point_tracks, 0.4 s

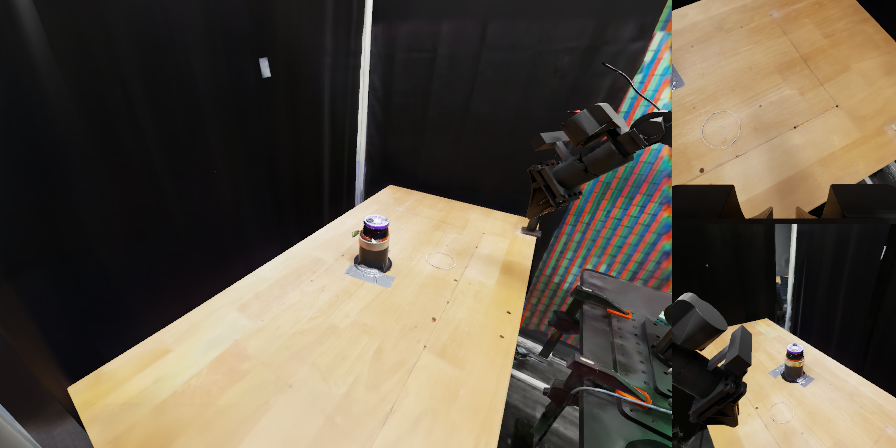R 473 -22 648, -30 39 87, 89 -20 40, 19. Camera 467, 1 -87 -49
0: (591.5, 189.3, 0.544)
1: (530.0, 216.2, 0.640)
2: (540.0, 213.1, 0.656)

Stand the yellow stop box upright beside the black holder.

0: (631.4, 196.4, 0.532)
1: (564.6, 222.0, 0.634)
2: (576.6, 219.6, 0.646)
